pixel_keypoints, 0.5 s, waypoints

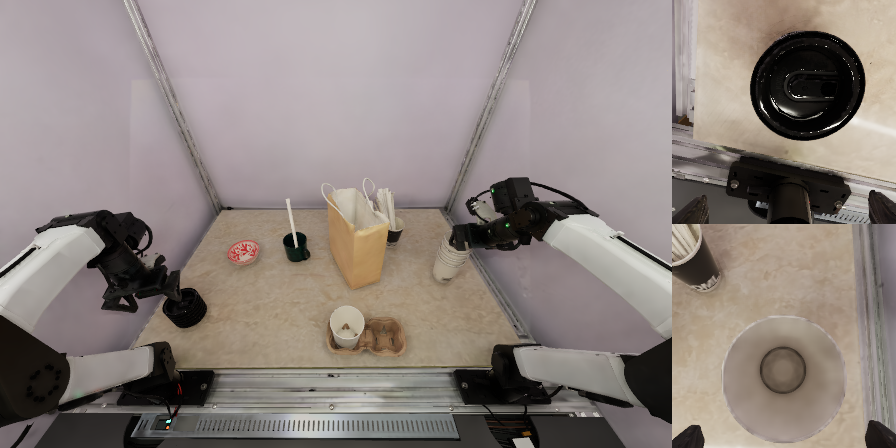R 382 50 635, -1 26 96, 100 -3 2, 94. L -450 195 552, 0 77 64, 95 -19 24, 94. Camera 663, 0 -77 -64

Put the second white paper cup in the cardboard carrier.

R648510586602525571642522571 L294570500349605502294626498
